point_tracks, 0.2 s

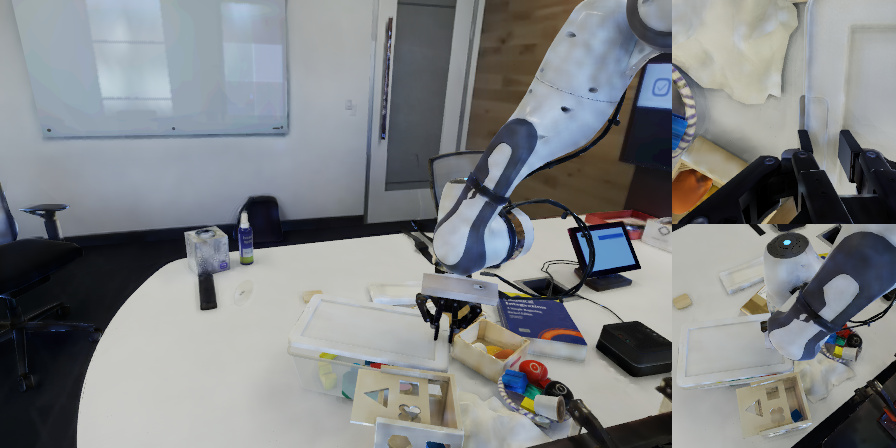R 231 239 873, -3 93 36, -97 -12 23, 26. Camera 676, 3 -93 -36
0: (450.7, 286.0, 0.829)
1: (454.4, 336.8, 0.867)
2: (432.7, 333.0, 0.878)

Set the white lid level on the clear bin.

0: (449.6, 286.9, 0.832)
1: (447.3, 336.4, 0.873)
2: (437.6, 334.7, 0.877)
